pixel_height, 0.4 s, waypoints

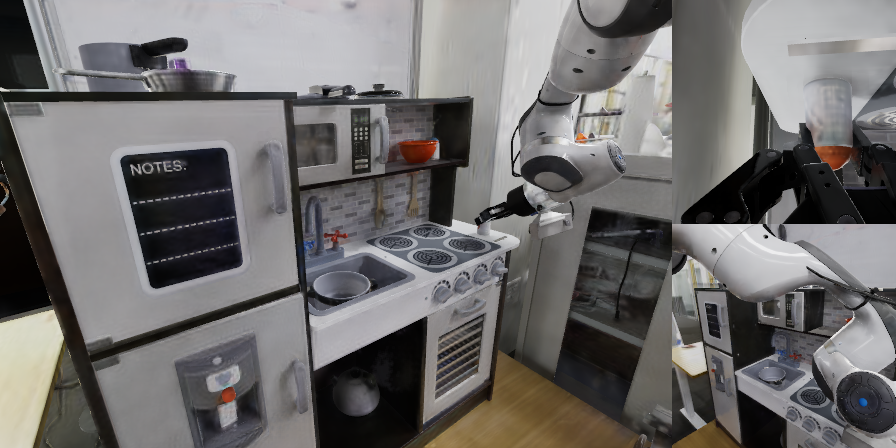R 405 289 879, -37 57 73, -89 0 -45, 31. Camera 331, -1 31 95, 100 4 0

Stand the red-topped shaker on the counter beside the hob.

R484220042499499500524
